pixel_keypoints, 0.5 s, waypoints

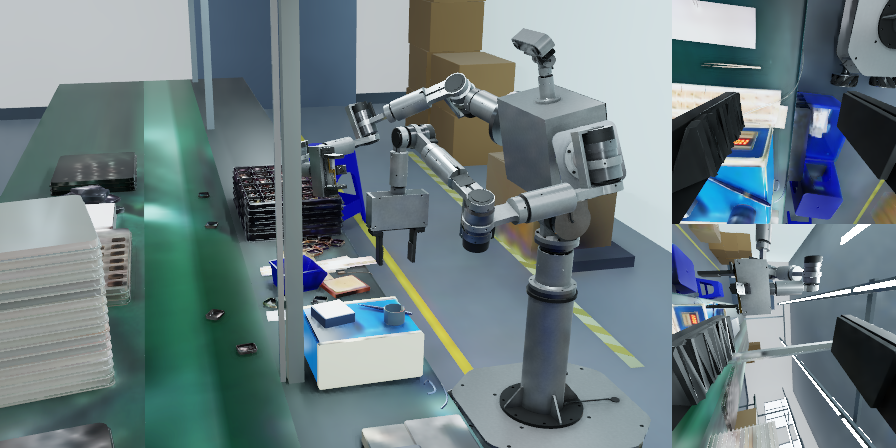R 8 -140 2253, 37 8 -92, -9 -99 -12, 72. L 144 80 2027, -1 95 32, 96 -8 26, 72. Base. Head 0 40. Camera 931, 0 -94 -34

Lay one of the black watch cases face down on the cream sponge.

R487421500504448500501397500 B520495498 E500500
